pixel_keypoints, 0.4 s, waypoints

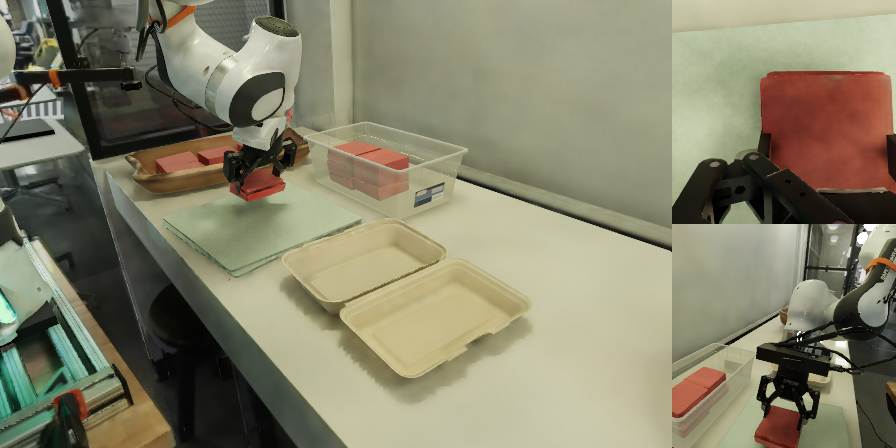R -161 -80 936, -22 63 74, 83 -28 48, 77. Camera 409, -5 -89 -45

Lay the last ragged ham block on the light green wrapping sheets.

R429395480409468490434456472
